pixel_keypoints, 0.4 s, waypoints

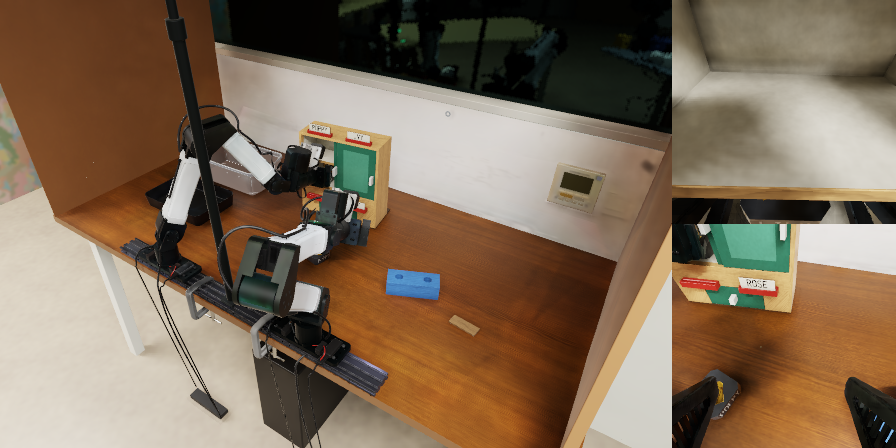R 34 7 1279, 29 -6 95, 94 18 -28, 92. L -42 -179 1562, 45 -30 84, 89 23 -40, 70. Camera 901, -1 -82 -57

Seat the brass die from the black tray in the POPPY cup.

R500509500492499501533510499 L457450473487444478465435475
